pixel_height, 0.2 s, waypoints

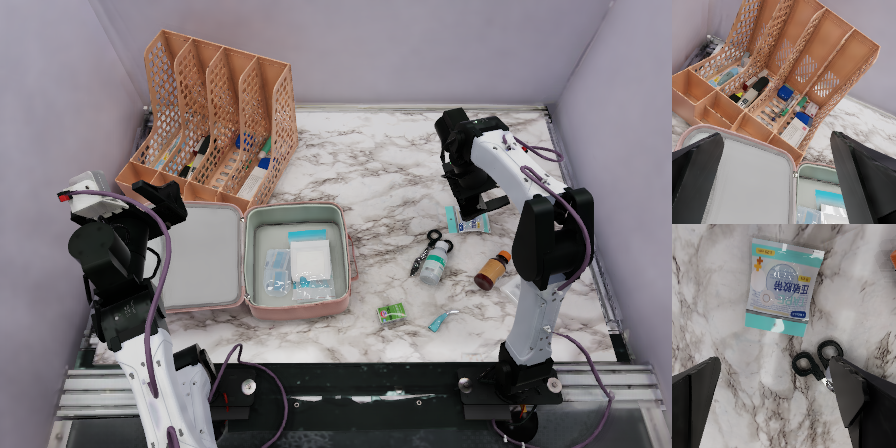R 297 858 564, 44 89 13, 21 4 -98, 88. L -315 657 436, -13 6 99, 91 -40 14, 89. Camera 968, 1 87 50, 100 -1 0

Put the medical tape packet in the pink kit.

R469204079495505496501 L150195310500500500500
